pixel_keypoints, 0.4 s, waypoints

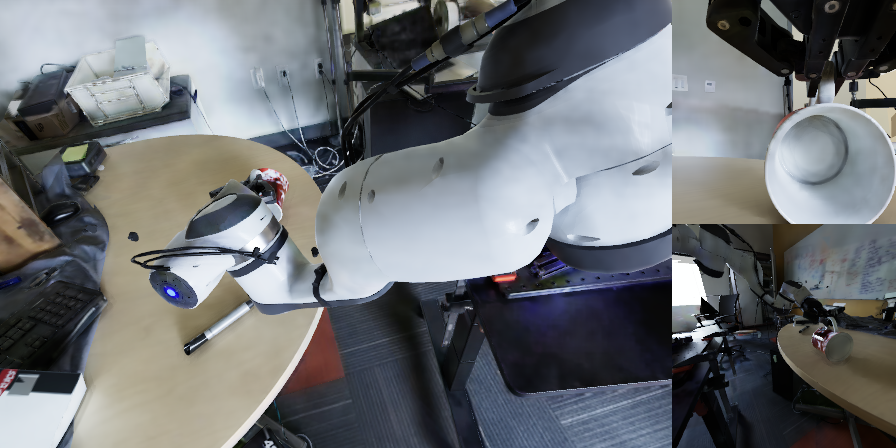R -169 -89 749, 12 -51 85, 99 -2 -14, 13. Camera 559, -10 -71 -70

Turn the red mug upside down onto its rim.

R397468485409440499431440496
